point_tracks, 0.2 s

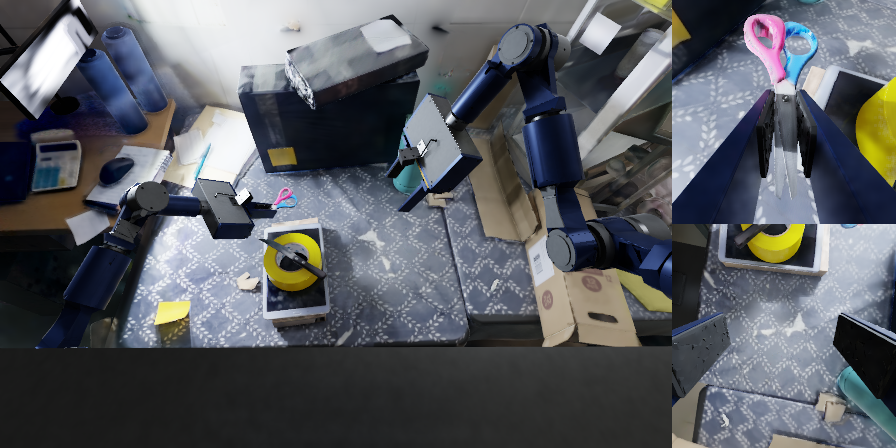R 131 -71 655, -38 55 74, -19 -83 52, 81. L -174 -34 828, 66 2 75, 53 70 -48, 14. Base. Head 0 57. Camera 776, 0 -54 -84
0: (435.4, 146.6, 0.566)
1: (407.4, 209.4, 0.629)
2: (392.8, 171.1, 0.681)
10: (226.1, 208.6, 0.738)
11: (271.6, 215.6, 0.820)
12: (266.0, 206.6, 0.836)
base: (0.000, 0.000, 0.000)
head: (0.000, 0.996)

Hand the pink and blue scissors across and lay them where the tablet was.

0: (435.5, 146.7, 0.566)
1: (407.5, 209.6, 0.629)
2: (392.8, 171.0, 0.681)
10: (192.1, 217.1, 0.749)
11: (236.9, 218.0, 0.843)
12: (233.0, 213.2, 0.851)
head: (0.000, 0.994)
